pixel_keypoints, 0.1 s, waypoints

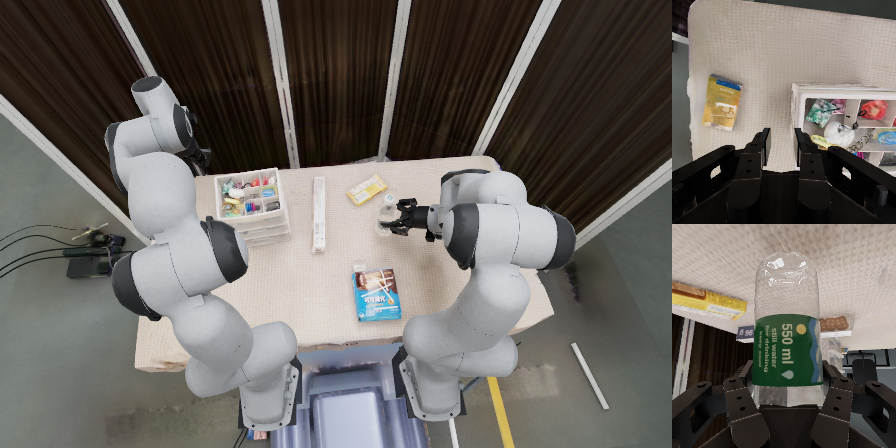R 175 -28 1256, -84 -6 54, -33 84 -43, 58. L -424 -162 1122, 2 48 88, 98 -17 7, 24. Camera 1226, -2 -48 -88

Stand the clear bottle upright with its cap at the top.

R583495516552485507549499521 L347382500371418500353423500
